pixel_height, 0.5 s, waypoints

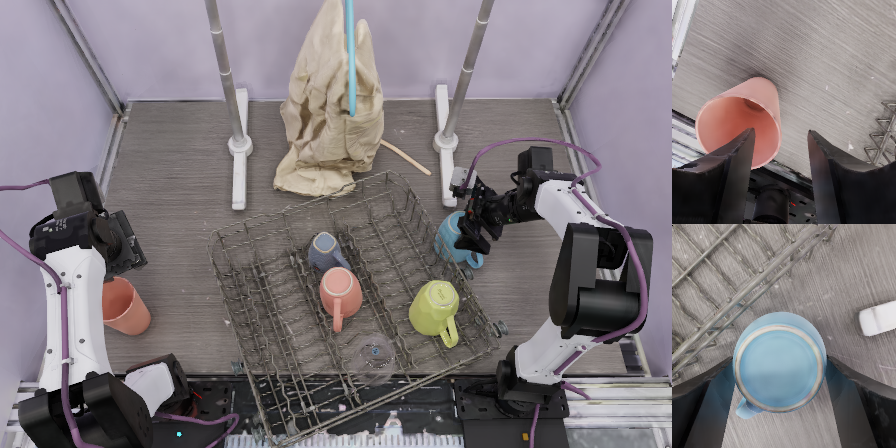R 243 893 493, -69 69 23, 32 0 95, 73. L -399 806 369, -26 90 36, 87 5 49, 45. Camera 977, -2 87 49, 100 2 0

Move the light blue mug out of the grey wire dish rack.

R473209145504521499459 L204291191496547497544
